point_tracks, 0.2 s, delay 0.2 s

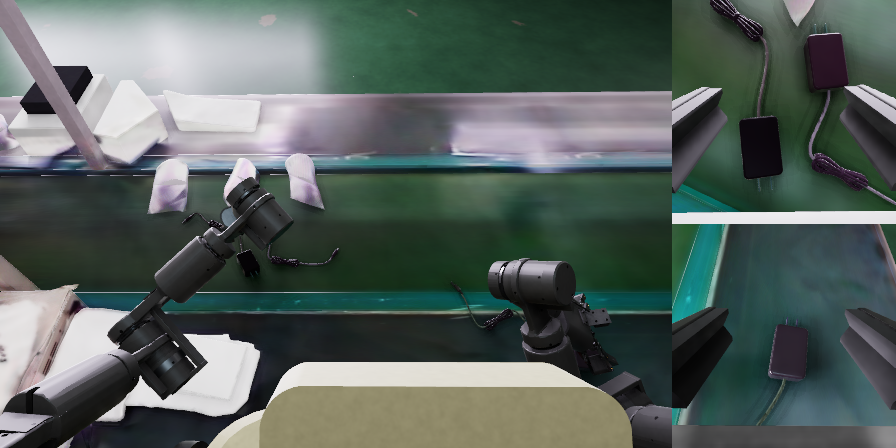R 507 223 820, 75 41 52, -1 79 -61, 70. L -210 19 1027, -17 21 96, 91 -35 24, 72. Camera 895, -2 -62 -79
0: (572.6, 323.0, 0.758)
1: (593.9, 319.3, 0.848)
2: (611.2, 364.9, 0.792)
10: (246.6, 221.2, 0.911)
11: (266.2, 225.2, 1.038)
12: (229.3, 238.8, 1.016)

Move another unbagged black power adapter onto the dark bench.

0: (572.2, 323.6, 0.758)
1: (593.3, 319.7, 0.848)
2: (610.8, 366.1, 0.792)
10: (266.3, 211.0, 0.938)
11: (281.2, 212.3, 1.066)
12: (246.5, 227.0, 1.043)
